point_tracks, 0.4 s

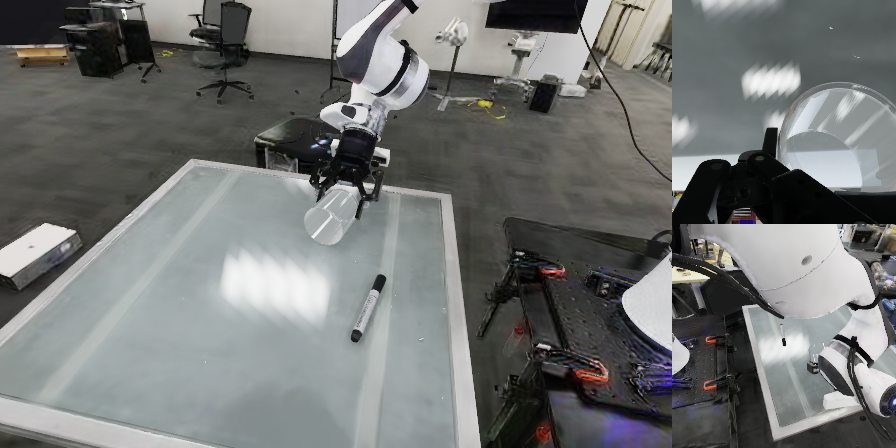R 3 -21 745, -28 95 -14, 94 24 -24, 80. Camera 458, 5 -80 -59
0: (353.6, 157.3, 0.761)
1: (314.2, 207.5, 0.757)
2: (361.4, 219.1, 0.732)

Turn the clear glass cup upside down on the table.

0: (350.9, 134.7, 0.702)
1: (325.2, 194.2, 0.733)
2: (353.9, 200.5, 0.718)
